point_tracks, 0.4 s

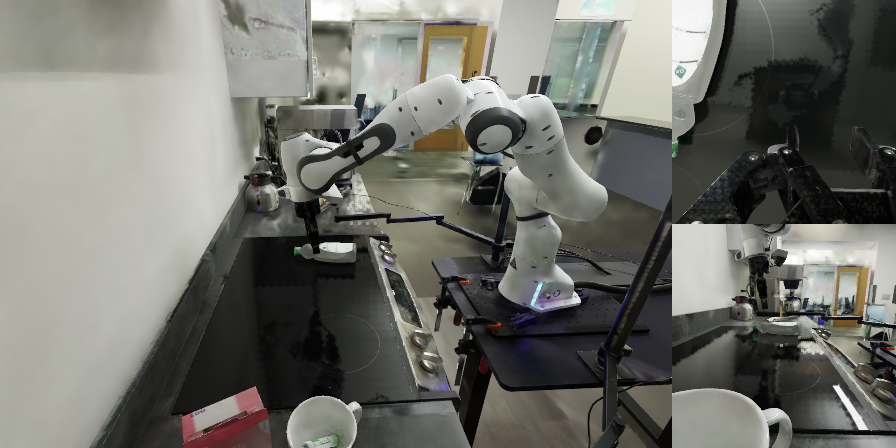R -65 70 1051, 14 89 44, 18 42 -89, 46. Camera 649, 0 -91 -42
0: (308.4, 212.0, 0.998)
1: (313.9, 241.6, 1.080)
2: (316.6, 251.6, 1.021)

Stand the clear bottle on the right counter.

0: (305.5, 196.6, 1.121)
1: (318.0, 221.2, 1.218)
2: (315.5, 234.6, 1.120)
